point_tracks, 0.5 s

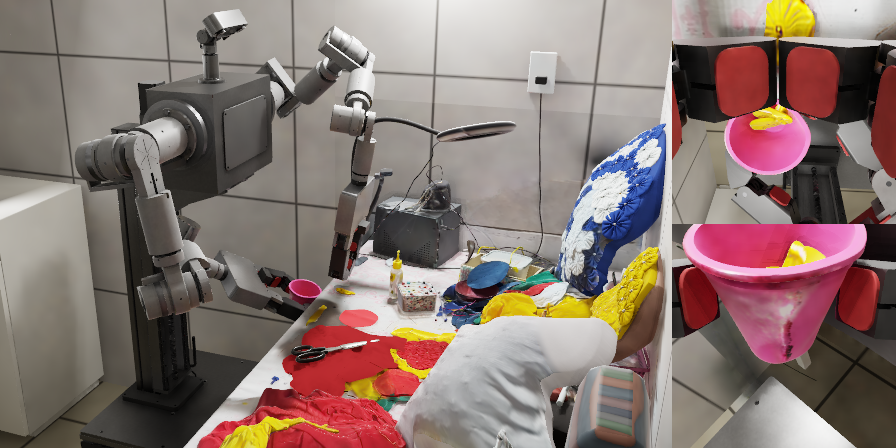R -90 222 2151, 72 33 61, 39 54 -74, 56. L 14 152 2066, -16 90 41, -36 33 -87, 1. Camera 890, 0 -94 -34
0: (272.1, 290.3, 2.077)
1: (299.7, 293.7, 2.179)
2: (309.3, 310.1, 2.122)
10: (348.3, 240.4, 2.017)
11: (339.7, 280.9, 2.057)
12: (342.5, 277.8, 2.075)

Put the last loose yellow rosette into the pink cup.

0: (272.8, 289.2, 2.077)
1: (301.0, 293.5, 2.176)
2: (309.2, 307.6, 2.127)
10: (351.6, 246.0, 2.017)
11: (343.2, 286.4, 2.056)
12: (345.7, 283.5, 2.074)
